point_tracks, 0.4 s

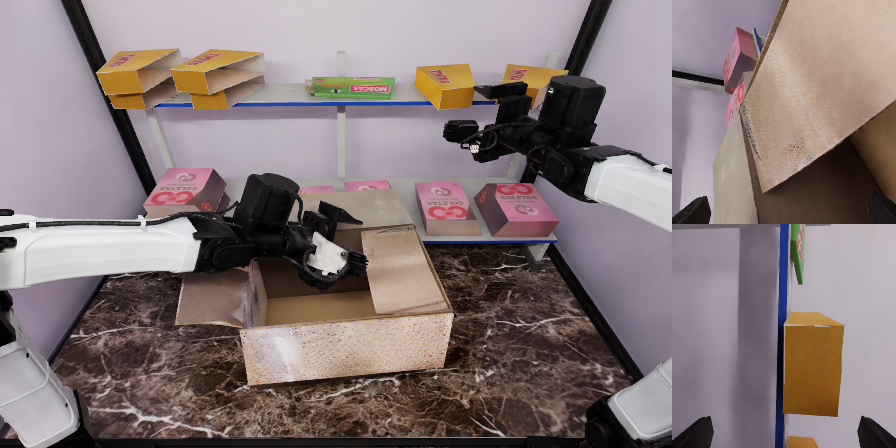R 269 -213 680, -39 -54 75, -3 -80 -59, 87. L 23 42 634, 81 11 58, -23 96 15, 91. Camera 653, -1 -76 -65
0: (524.8, 135.1, 0.591)
1: (470.1, 139.4, 0.712)
2: (481.7, 84.5, 0.649)
10: (289.8, 242.5, 0.565)
11: (341.8, 276.5, 0.642)
12: (356.4, 217.8, 0.626)

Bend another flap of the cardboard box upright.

0: (533.6, 128.9, 0.579)
1: (475.3, 129.4, 0.697)
2: (490.1, 73.7, 0.628)
10: (289.0, 243.6, 0.567)
11: (340.7, 277.7, 0.644)
12: (355.4, 219.2, 0.628)
